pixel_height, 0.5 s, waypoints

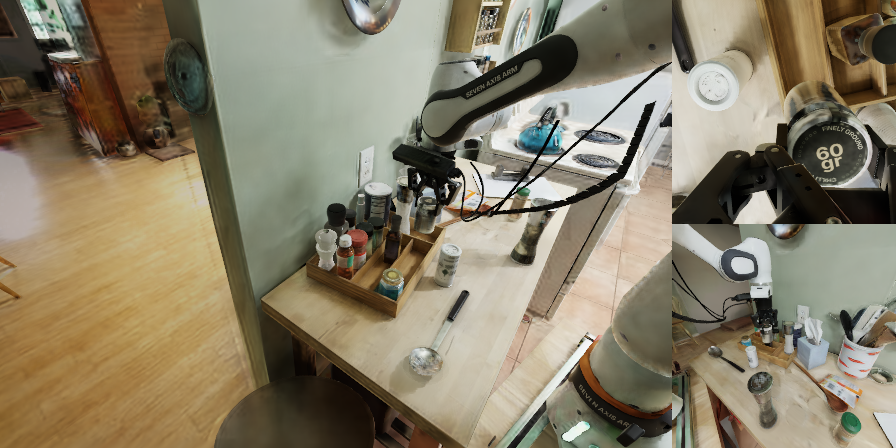R 240 449 725, 0 100 -1, -68 1 73, 55. Camera 629, 0 57 82, 100 0 0

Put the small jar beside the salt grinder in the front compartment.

R411217208501472500460
